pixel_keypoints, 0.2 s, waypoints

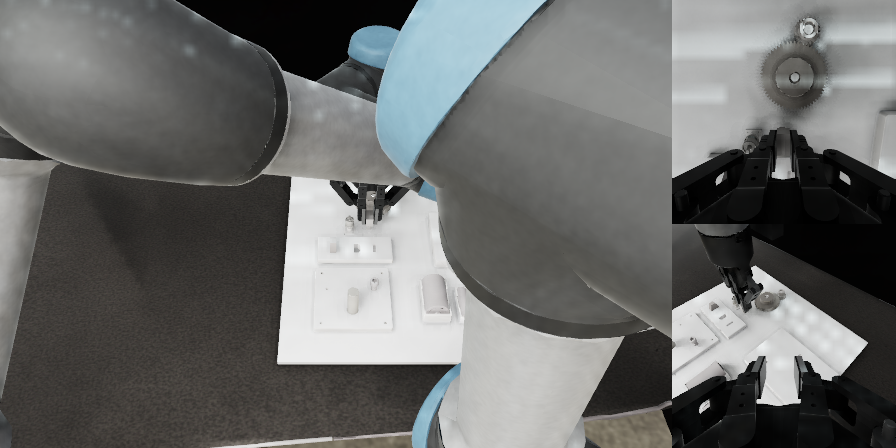R 268 -44 796, -52 11 85, 70 -52 49, 26. L 54 -19 956, 0 70 72, 100 0 0, 12. Camera 717, 0 -70 -72

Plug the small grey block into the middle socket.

R784426500693462501709439498 L537379485540469487528469487
